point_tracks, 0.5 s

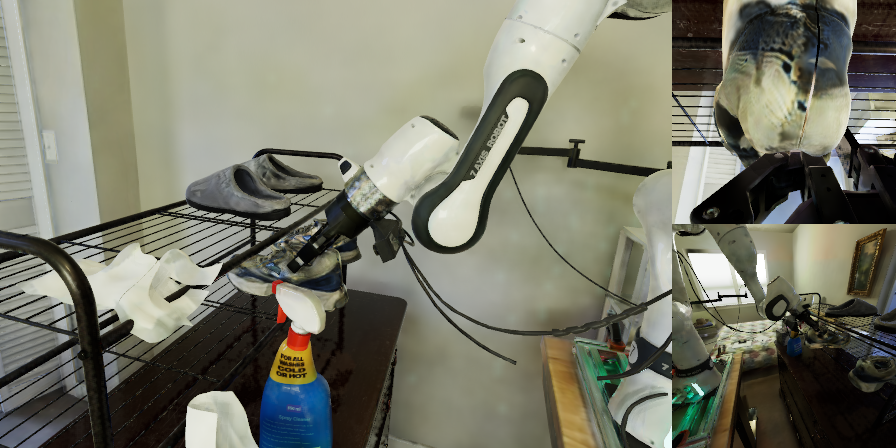R -70 72 746, -67 64 38, -28 25 -93, 20. Camera 529, 4 -96 -27
0: (342.1, 221.3, 0.701)
1: (301.7, 259.4, 0.765)
2: (293.6, 266.8, 0.728)

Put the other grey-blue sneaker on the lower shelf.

0: (313.2, 232.0, 0.718)
1: (273.1, 269.2, 0.773)
2: (268.3, 272.8, 0.754)
